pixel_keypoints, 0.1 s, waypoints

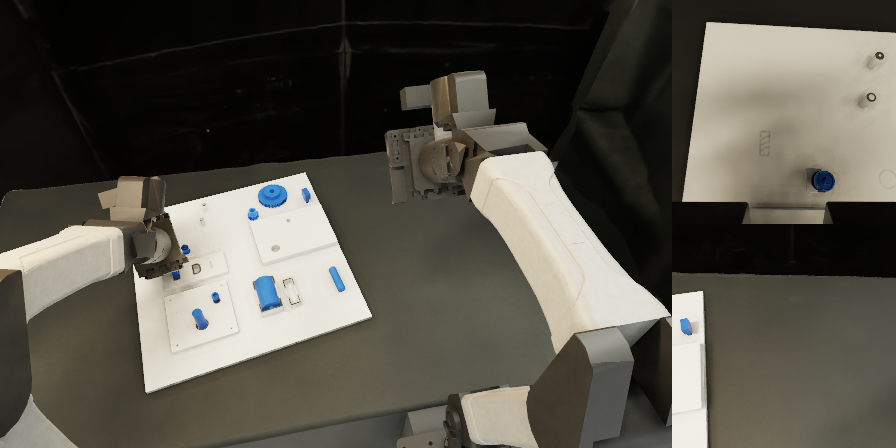R 133 -49 705, -13 -9 99, 98 -14 12, 74. L -296 81 812, -17 6 98, 93 -32 18, 7. Camera 716, 0 -64 -77

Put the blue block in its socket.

R613456501555460501613449501 L330591503345575501333579501
